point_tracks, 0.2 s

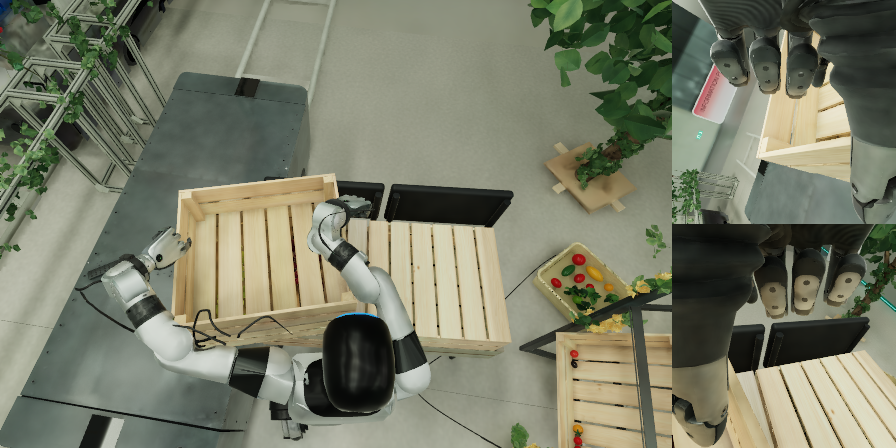R 28 -9 955, -3 52 86, -45 76 -47, 82, tips -2 -44 138, -2 -153 135, 14 -82 88, 27 -83 81, 44 -87 80. L -408 58 900, -43 1 90, 78 -50 38, 85, tips -1 45 139, -5 154 134, 12 85 87, 24 86 79, 40 92 76. Camera 1422, 1 -48 -88
0: (350.3, 192.7, 0.852)
1: (355.8, 205.8, 0.979)
2: (338.2, 236.2, 0.931)
3: (-0.002, -0.044, 0.138)
4: (-0.002, -0.153, 0.135)
5: (0.014, -0.082, 0.088)
6: (0.027, -0.083, 0.081)
7: (0.044, -0.087, 0.080)
10: (165.6, 251.0, 0.791)
11: (184.9, 236.8, 0.919)
12: (142.9, 260.1, 0.880)
13: (-0.001, 0.045, 0.139)
14: (-0.005, 0.154, 0.134)
15: (0.012, 0.085, 0.087)
16: (0.024, 0.086, 0.079)
17: (0.040, 0.092, 0.076)

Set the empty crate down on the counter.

0: (348.9, 195.2, 0.862)
1: (354.1, 207.7, 0.989)
2: (336.6, 238.0, 0.940)
10: (170.7, 251.3, 0.802)
11: (189.3, 238.2, 0.931)
12: (147.5, 260.3, 0.890)
